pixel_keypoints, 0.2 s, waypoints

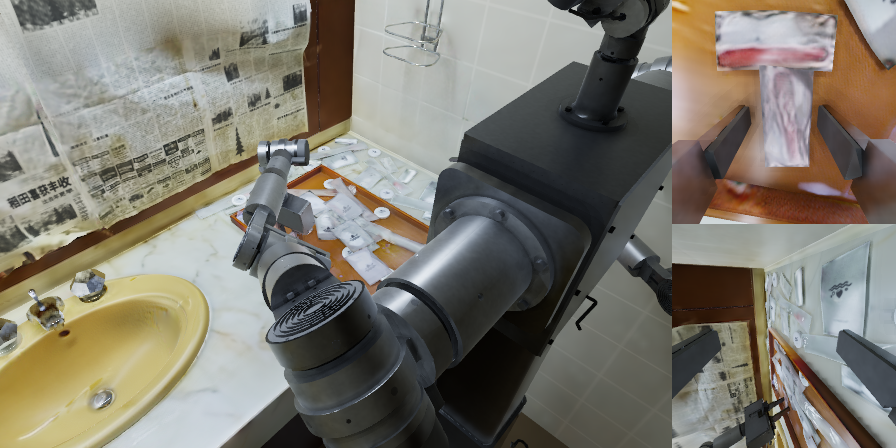R 330 -135 1272, -67 -16 72, 26 87 43, 80. L -118 31 1230, 11 60 79, 85 35 -39, 47. Camera 864, 0 -74 -67

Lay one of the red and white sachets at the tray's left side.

R660432500 L447475500465523501447512499
